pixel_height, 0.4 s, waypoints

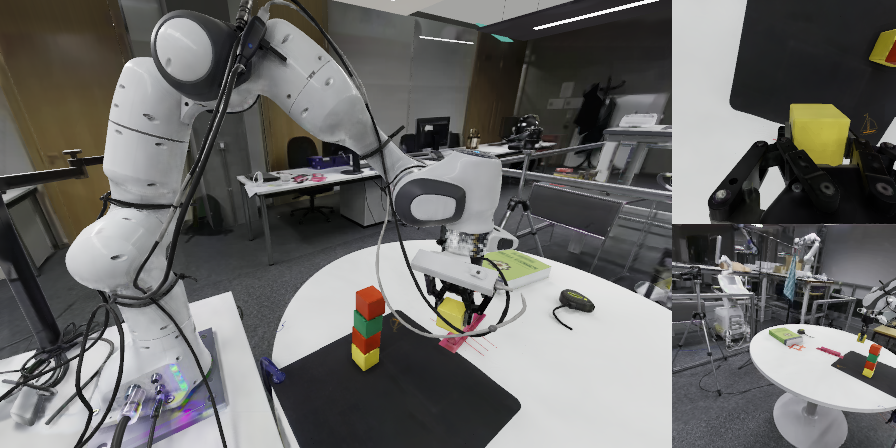R 240 406 470, 2 100 1, -75 0 66, 50. Camera 575, -1 37 93, 100 3 0

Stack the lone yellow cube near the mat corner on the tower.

R398271266498527503460
